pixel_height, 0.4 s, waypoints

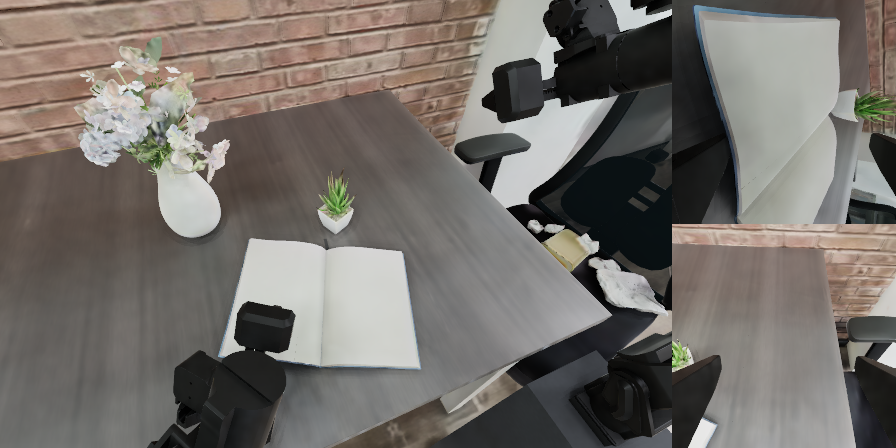R 250 222 431, -29 62 73, 93 0 38, 86. L -86 450 180, 5 51 86, 20 -85 49, 86. Camera 520, 1 75 66, 100 -1 0

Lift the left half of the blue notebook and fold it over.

R515096297500500500501 L279335087505514514501
